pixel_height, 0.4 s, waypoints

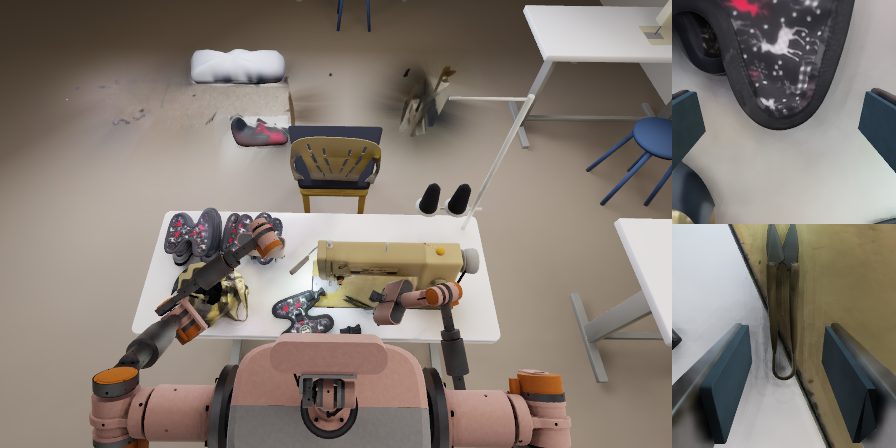R 121 1247 477, -51 83 23, 42 1 91, 36. L -239 1209 635, -10 98 18, 99 11 -6, 78. Camera 1276, 0 84 54, 100 -1 0

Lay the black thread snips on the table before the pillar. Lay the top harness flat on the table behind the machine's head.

R369306020500500500464 L264260039500500500494
